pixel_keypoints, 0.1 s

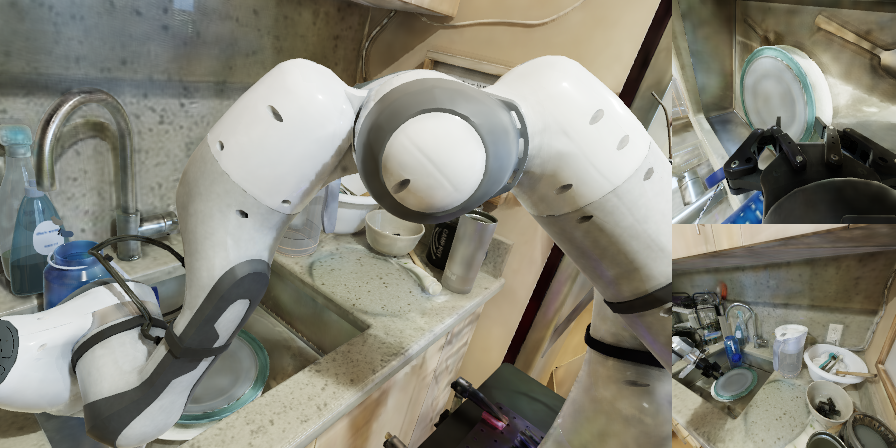R -298 287 699, 11 47 88, -38 83 -40, 61. Camera 661, 17 -90 -41

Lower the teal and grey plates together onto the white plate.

R281736487333722487308789486
